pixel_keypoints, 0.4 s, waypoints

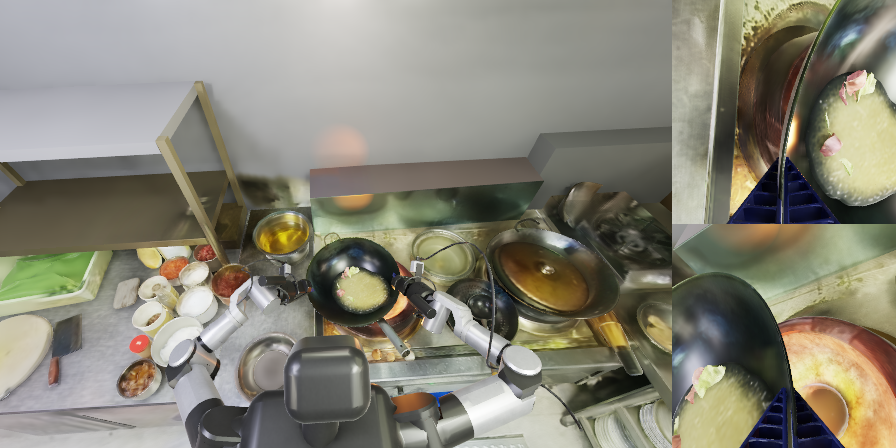R 239 205 1180, -29 -31 90, 91 20 36, 5. L -97 266 1174, 50 11 86, 77 -52 -38, 4. Camera 1227, -2 -68 -73

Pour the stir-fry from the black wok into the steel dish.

R548596512529573502532572500 L433634460451616472449619468
